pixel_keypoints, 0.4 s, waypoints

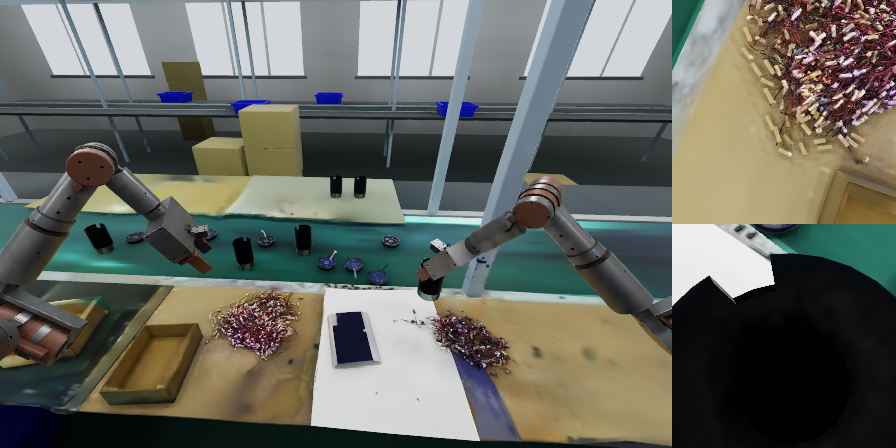R 245 115 698, -31 47 82, 81 -31 49, 65. L -319 80 663, 39 69 61, 36 49 -79, 72. Base. Camera 618, 0 -85 -52

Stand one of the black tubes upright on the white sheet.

R579538549544572553567557538 L332498499369567500370534500
